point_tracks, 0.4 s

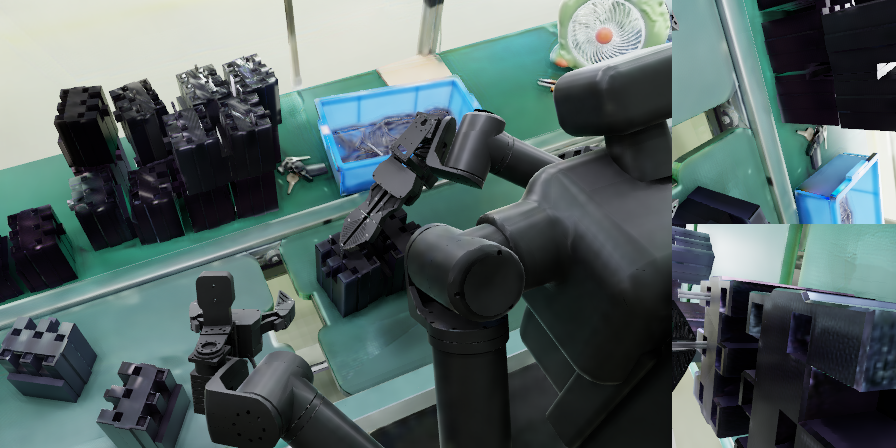R 24 36 1107, -63 78 6, 68 58 -45, 5. L -150 121 1023, 1 -28 96, 100 -2 -1, 108. Camera 1031, 0 -63 -78
0: (389.6, 192.7, 1.100)
1: (344.3, 239.2, 1.113)
2: (353.4, 247.1, 1.101)
10: (237.0, 325.5, 0.907)
11: (285.9, 293.8, 1.022)
12: (211.6, 295.0, 1.023)

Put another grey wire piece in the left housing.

0: (389.9, 195.8, 1.105)
1: (345.8, 242.8, 1.117)
2: (353.1, 249.2, 1.108)
